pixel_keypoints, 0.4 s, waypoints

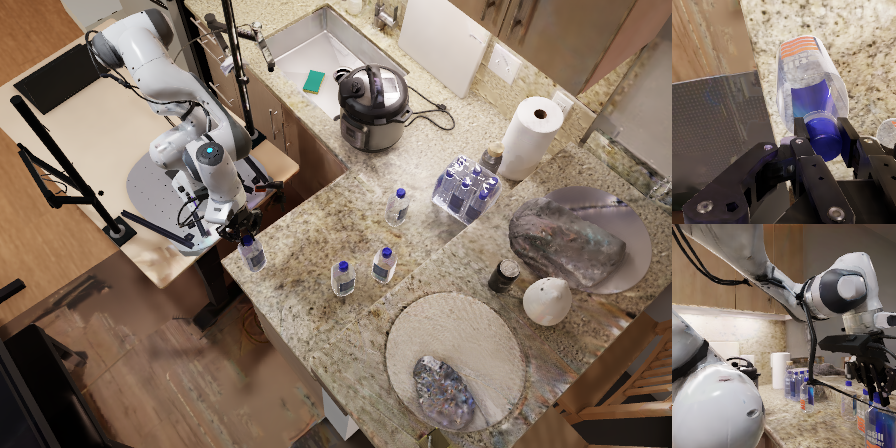R -257 45 1553, 12 63 76, 87 -44 23, 28. Camera 1784, 0 -46 -89

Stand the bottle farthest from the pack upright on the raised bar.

R439511438445555444451550440
